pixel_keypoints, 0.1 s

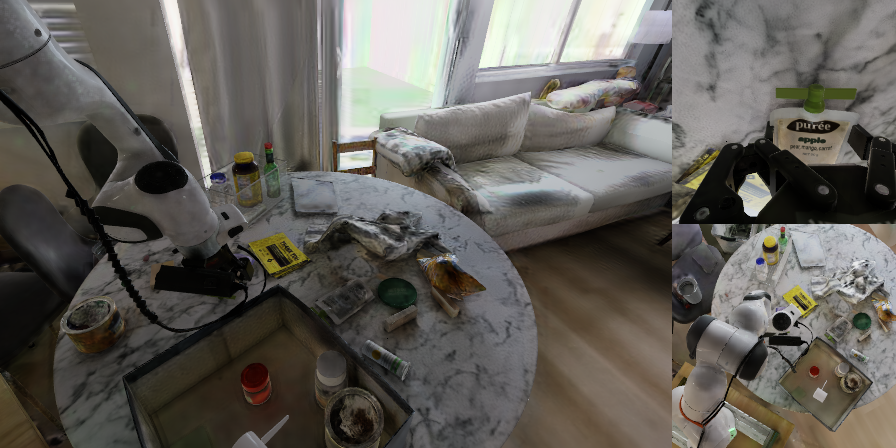R -249 135 761, 3 61 80, -99 -8 10, 75. Camera 556, 1 -82 -57

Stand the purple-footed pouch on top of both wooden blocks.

R374538494402584494380579490
